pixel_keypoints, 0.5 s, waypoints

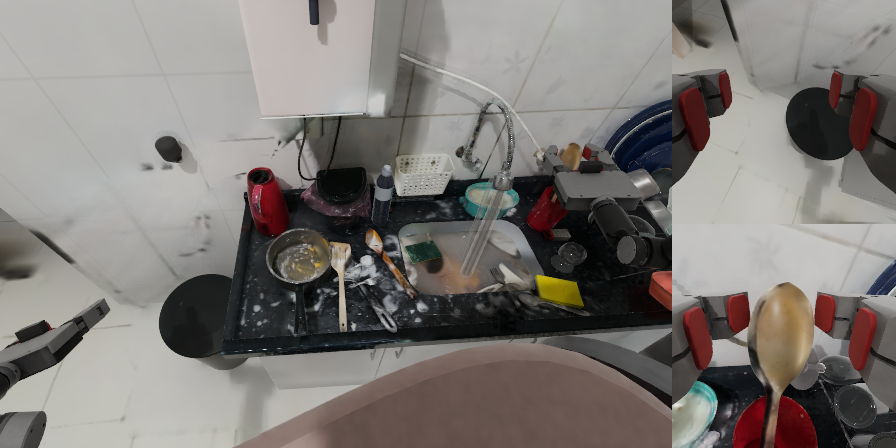R 674 -213 926, 24 -64 73, 96 4 -28, 57. L -634 227 778, -32 -9 94, 90 -34 27, 106. Base. Head -24 52. Camera 833, 0 -63 -78

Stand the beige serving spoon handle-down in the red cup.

R742427508716395506744394508 L216670500270623500212655500 B500500500 E501499
